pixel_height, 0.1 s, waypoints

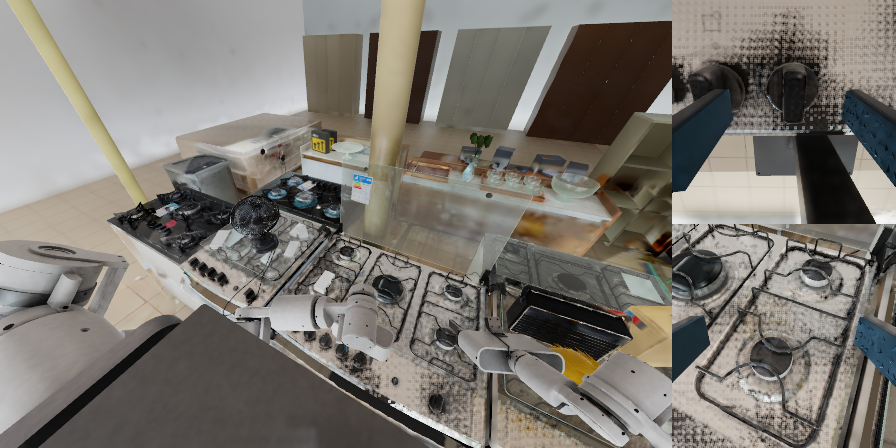R 372 603 328, 6 64 76, 100 0 -8, 94. L 64 710 303, 3 100 7, 87 0 -48, 68. Base. Head 28 38. Camera 770, 0 60 80, 100 0 0

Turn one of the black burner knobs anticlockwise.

R472326167500500500500 L360356047500500500459 B500500501 E498499
